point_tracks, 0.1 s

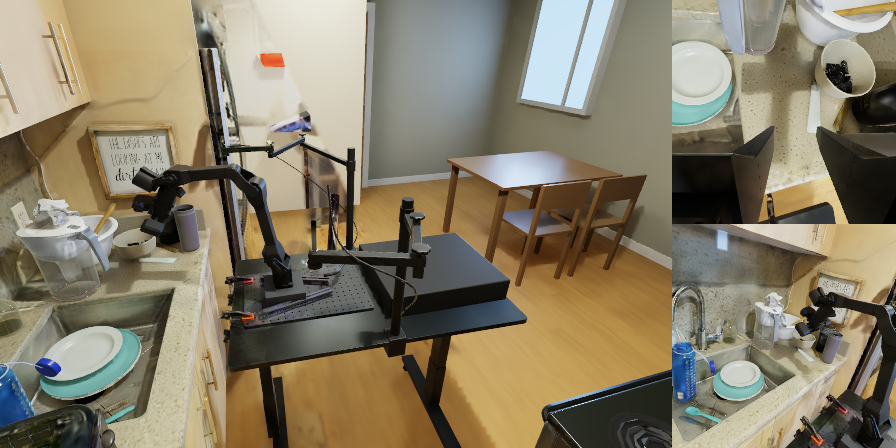R -634 15 1233, -53 68 51, -7 -64 77, 38. Camera 936, 0 -90 -45
0: (163.6, 204.2, 1.171)
1: (151.2, 233.9, 1.211)
2: (156.5, 223.1, 1.255)

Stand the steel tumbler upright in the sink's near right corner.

0: (170.3, 191.6, 1.220)
1: (158.2, 220.4, 1.261)
2: (166.5, 211.3, 1.310)
